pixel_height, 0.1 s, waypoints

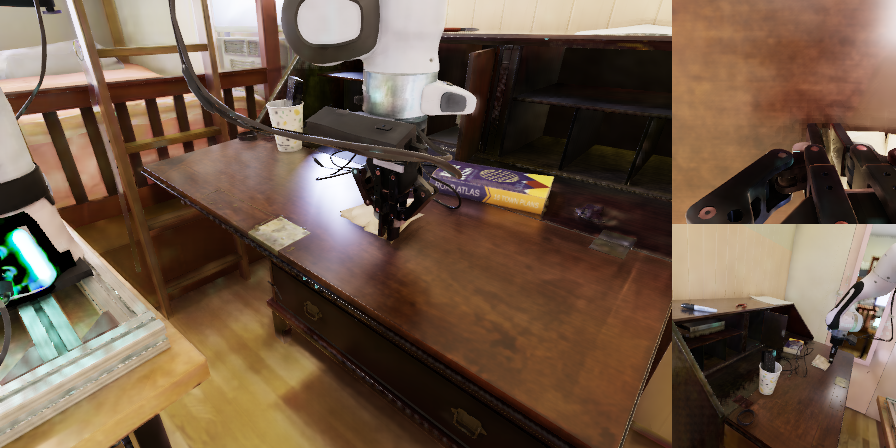R 74 271 477, -1 100 0, -70 0 71, 9. Camera 284, -1 48 88, 100 2 0

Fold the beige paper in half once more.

R392228015500501499491
